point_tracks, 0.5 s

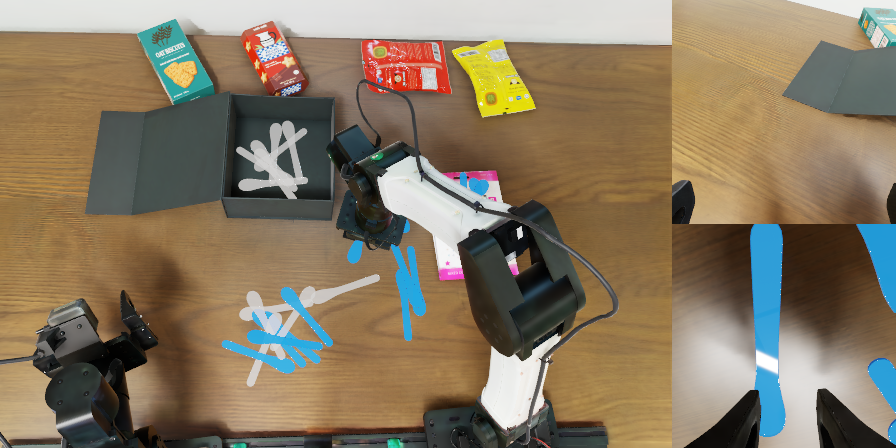R 53 20 952, -5 35 93, 96 27 -5, 28. L -331 121 774, -37 -68 64, 91 -39 12, 90. Camera 924, 7 -34 -94
0: (375.8, 209.2, 0.840)
1: (353.6, 232.2, 0.954)
2: (381.0, 240.0, 0.951)
10: (102.8, 388.3, 0.697)
11: (131.8, 296.4, 0.780)
12: (54.1, 328.9, 0.767)

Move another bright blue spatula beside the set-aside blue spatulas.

0: (379.4, 201.9, 0.802)
1: (355.8, 229.9, 0.914)
2: (385.2, 234.7, 0.913)
10: (102.8, 388.3, 0.697)
11: (131.8, 296.4, 0.780)
12: (54.0, 328.9, 0.767)
